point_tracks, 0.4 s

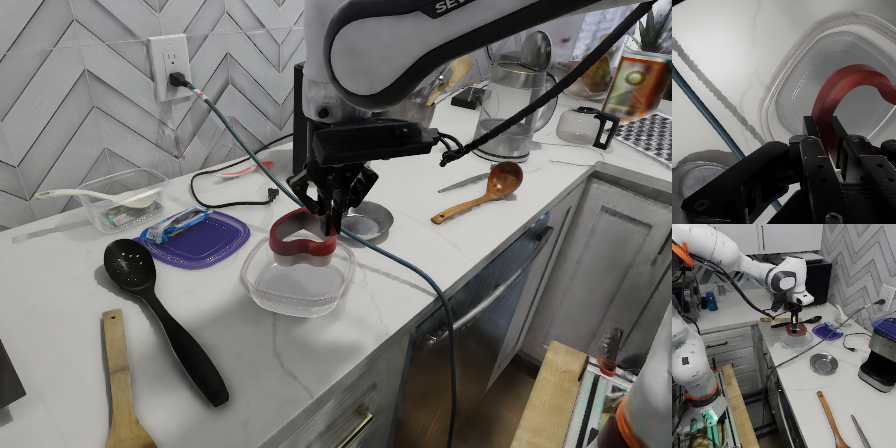R -8 2 654, -6 84 53, -92 16 -36, 12. Camera 468, 6 -85 -53
0: (335.5, 149.2, 0.590)
1: (340.8, 223.5, 0.660)
2: (320.8, 227.0, 0.648)

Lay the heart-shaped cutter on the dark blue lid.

0: (336.2, 149.0, 0.588)
1: (337.5, 224.2, 0.656)
2: (324.9, 226.4, 0.648)
